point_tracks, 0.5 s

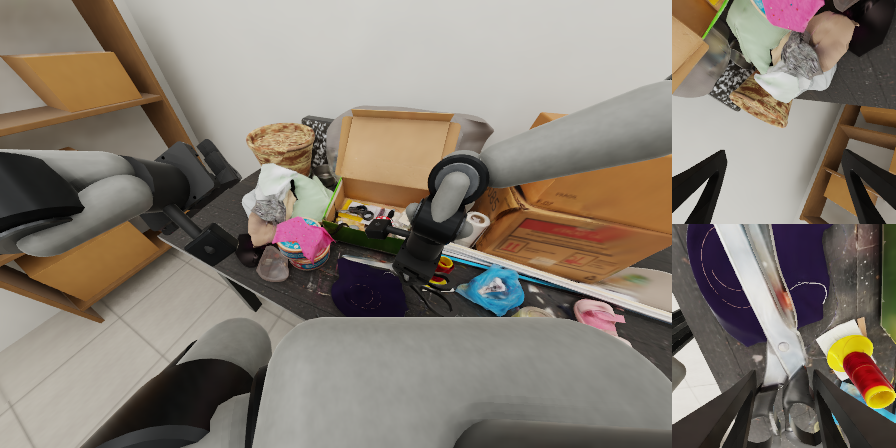R 160 107 411, 2 70 72, 57 -59 57, 44. L -205 -56 317, 1 -14 99, -82 57 9, 89. Base. Camera 508, -1 -70 -71
0: (427.4, 237.6, 0.325)
1: (403.8, 284.6, 0.392)
2: (414.3, 262.7, 0.429)
10: (141.2, 186.3, 0.198)
11: (190.5, 209.3, 0.322)
12: (239.7, 171.3, 0.312)
base: (0.000, 0.000, 0.000)

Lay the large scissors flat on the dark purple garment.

0: (392.7, 243.9, 0.360)
1: (380.6, 278.9, 0.440)
2: (383.1, 272.1, 0.452)
10: (141.0, 186.2, 0.198)
11: (190.4, 209.2, 0.322)
12: (239.6, 171.2, 0.312)
